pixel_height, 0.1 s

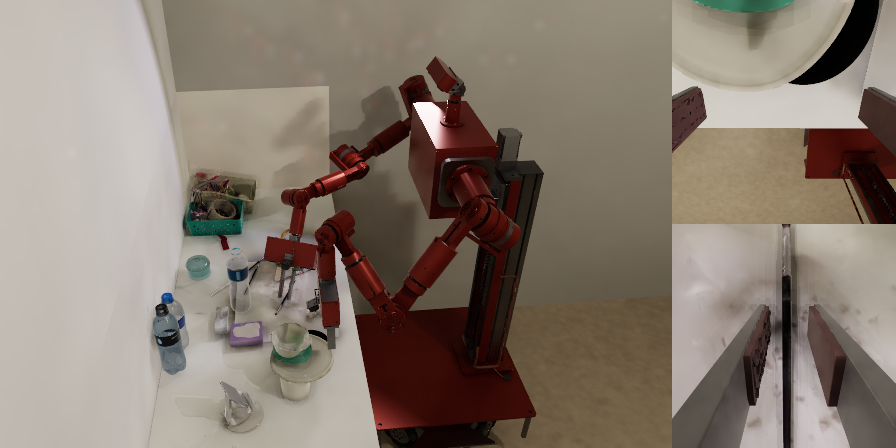R -158 1243 1432, -17 80 -57, -96 0 30, 22. L -17 1125 1152, 3 100 0, -11 0 99, 94. Camera 1260, 0 56 83, 100 0 0

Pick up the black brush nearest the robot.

R285295016500500499478 L330331135500500500500
